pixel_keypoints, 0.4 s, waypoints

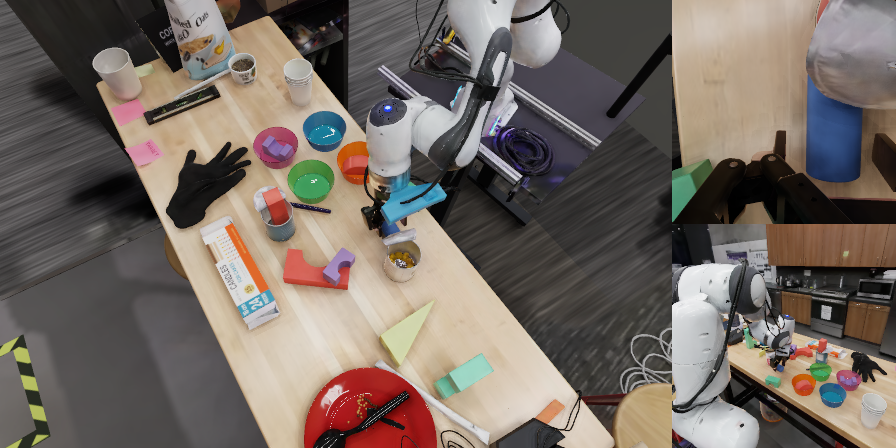R 135 8 1049, 12 64 76, -90 39 -19, 64. Camera 962, -1 -46 -89

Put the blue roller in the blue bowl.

R553460503562506498547517504
